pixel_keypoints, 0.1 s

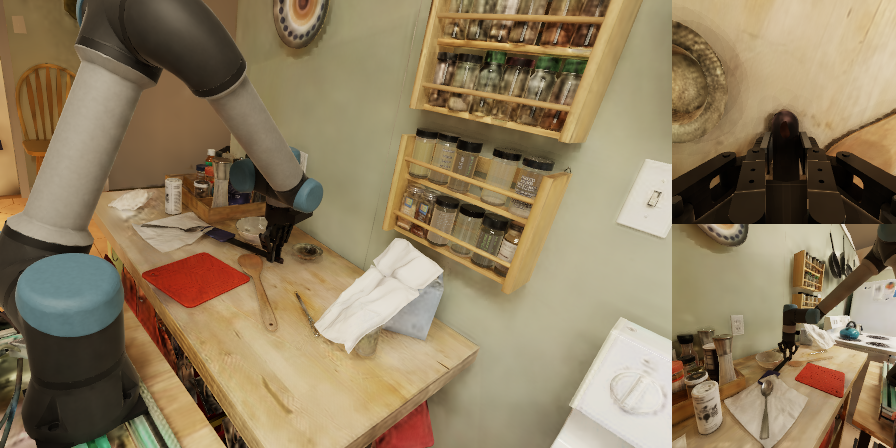R -174 84 1082, -17 91 38, -46 27 -85, 23. Camera 534, 17 -91 -38

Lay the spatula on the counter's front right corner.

R443484498441541489437544507
